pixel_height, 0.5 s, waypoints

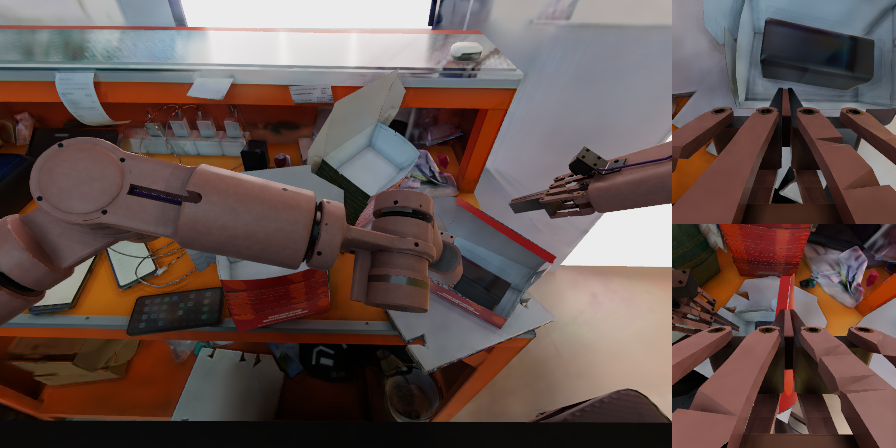R 292 342 372, -44 75 50, 67 -11 74, 0. L 189 489 332, 39 86 34, 80 -12 -59, 0. Base. Head 0 46. Camera 575, 0 72 69, 100 0 0

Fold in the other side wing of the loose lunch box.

R470173224477493466500 L441279087500500500500 B500500500 E500499
